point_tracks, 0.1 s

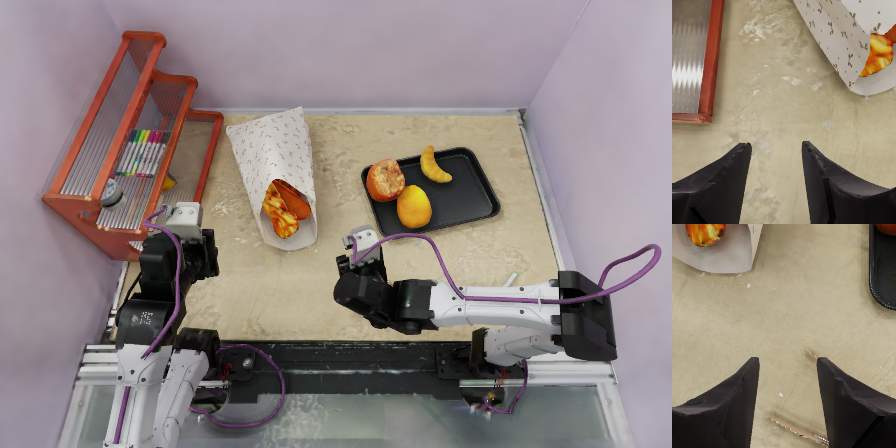R 40 90 889, -27 -52 81, 95 -29 13, 42. L -274 53 850, 1 -50 87, 100 1 -1, 41. Camera 977, 0 -47 -88
0: (373.5, 302.5, 0.792)
1: (341.0, 269.8, 0.885)
2: (367.9, 261.1, 0.893)
10: (185.0, 285.6, 0.746)
11: (218.7, 249.4, 0.850)
12: (189.4, 249.1, 0.850)

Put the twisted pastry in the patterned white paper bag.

0: (374.0, 302.1, 0.790)
1: (341.7, 268.9, 0.884)
2: (368.5, 260.5, 0.892)
10: (185.0, 285.6, 0.746)
11: (218.9, 249.5, 0.850)
12: (189.2, 249.2, 0.850)
